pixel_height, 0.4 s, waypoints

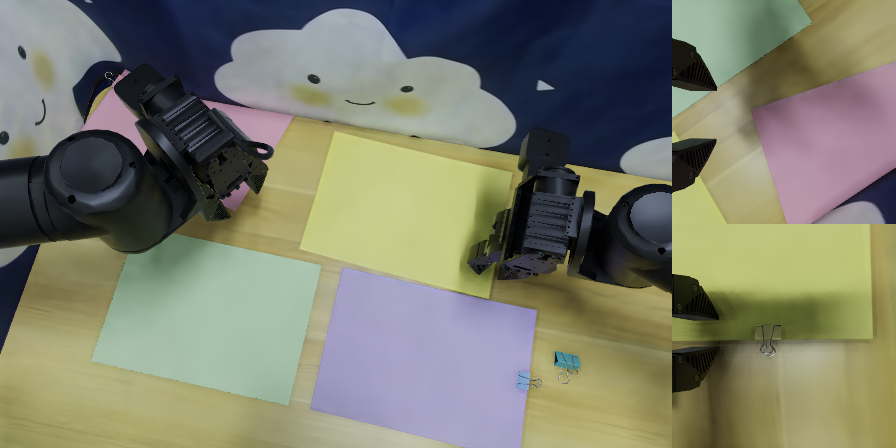R 233 769 166, 0 100 0, 96 -1 -27, 26. L -137 684 247, 0 100 0, 72 0 69, 47. Camera 793, 0 96 29, 100 0 0

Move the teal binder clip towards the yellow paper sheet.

R509274061500499501520 L237196109500500500501
